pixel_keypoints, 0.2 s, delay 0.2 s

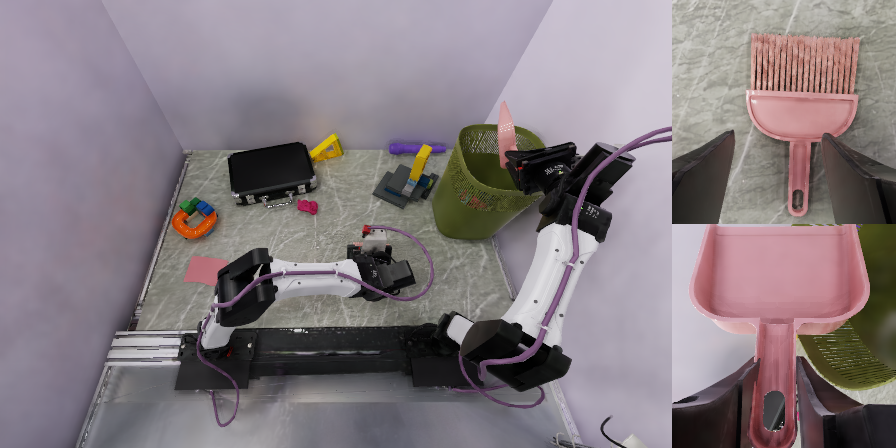R 403 -149 650, 10 -65 75, 40 72 57, 26. L 87 114 830, 1 -36 93, 100 2 -1, 66. Camera 858, 2 -52 -86

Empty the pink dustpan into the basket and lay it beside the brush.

R700446500674399516680406485 L512578507523547512492551506
